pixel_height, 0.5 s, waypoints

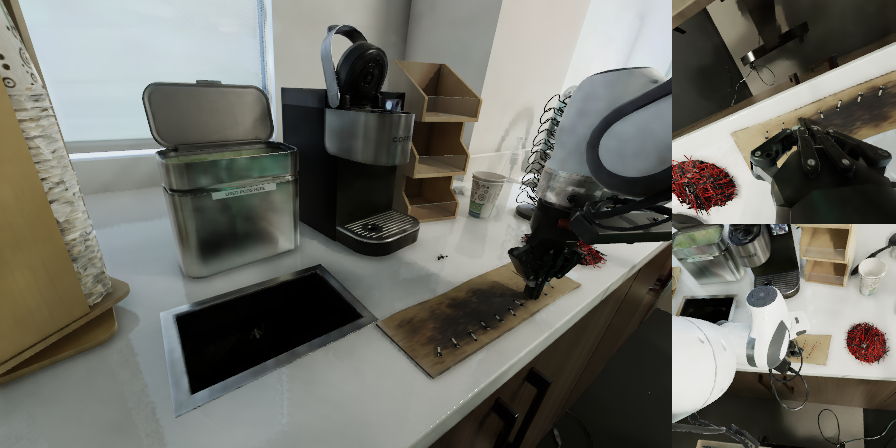R 361 311 424, 0 100 0, -99 0 -15, 5. Camera 331, 2 42 91, 100 -4 0

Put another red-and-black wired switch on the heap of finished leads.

R536283035500499500518
